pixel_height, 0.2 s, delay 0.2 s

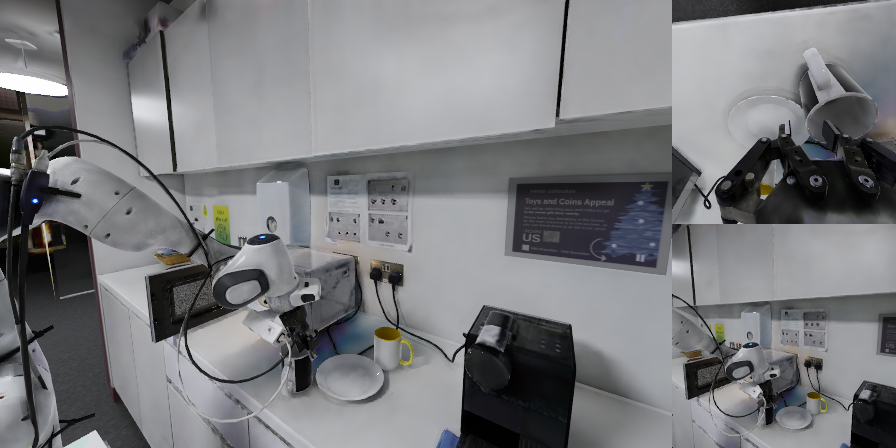R -84 430 679, 24 94 24, -72 0 70, 46. Camera 541, 0 13 99, 100 2 0

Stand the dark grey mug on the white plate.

R306358092500500500501
